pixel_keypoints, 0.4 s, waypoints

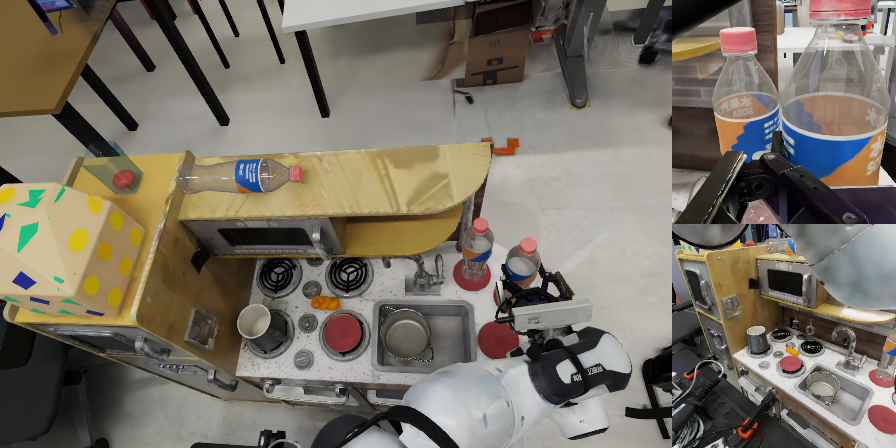R 397 88 972, -7 -76 64, 98 -17 -10, 65. Camera 1141, -19 -49 -85

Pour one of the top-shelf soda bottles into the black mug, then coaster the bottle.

R705636525676565518697560521
